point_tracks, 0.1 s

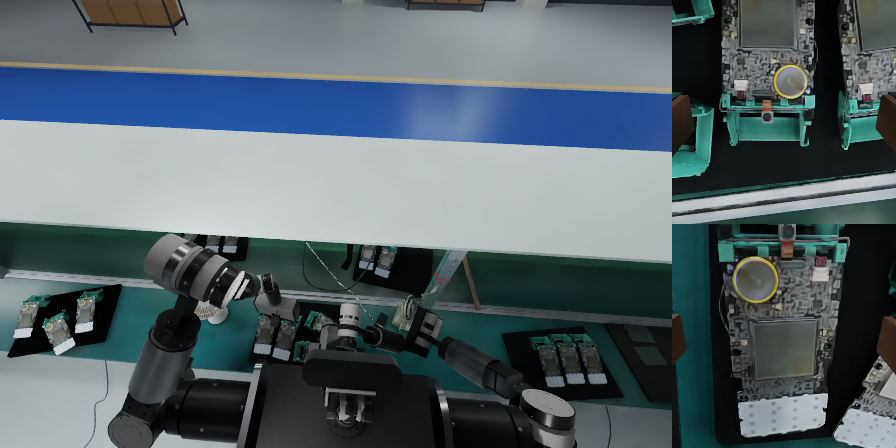R -65 459 1033, -32 43 84, 11 -86 49, 74. L -200 358 1064, -1 64 77, -97 -19 14, 74. Camera 1195, 1 -63 -78
0: (328.0, 348.9, 0.932)
1: (316.1, 365.5, 1.010)
2: (319.8, 337.3, 1.056)
10: (277.5, 306.9, 0.972)
11: (270.2, 317.4, 1.070)
12: (294.2, 323.3, 1.057)

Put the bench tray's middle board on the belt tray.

0: (328.0, 347.8, 0.935)
1: (315.9, 364.0, 1.014)
2: (320.0, 336.0, 1.059)
10: (277.5, 306.8, 0.972)
11: (270.2, 317.4, 1.070)
12: (294.1, 323.3, 1.057)
